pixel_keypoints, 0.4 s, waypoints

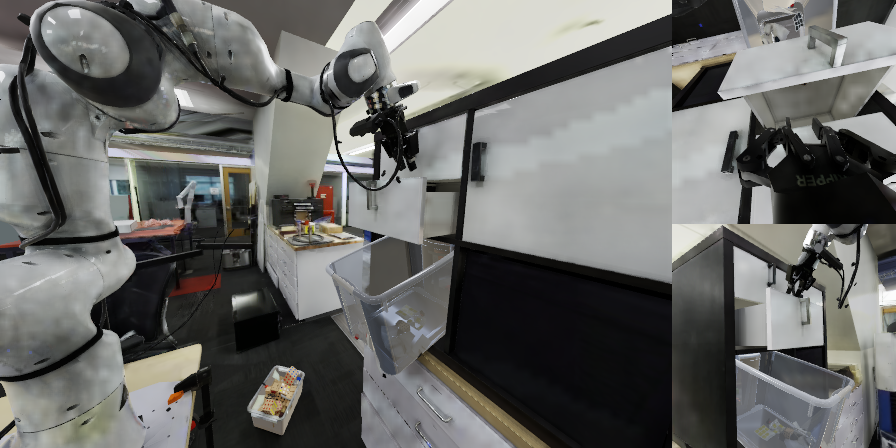R 211 -171 601, 46 79 41, -32 -28 91, 43. Camera 523, 1 -99 -15

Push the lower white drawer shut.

R532353379562415377545416402
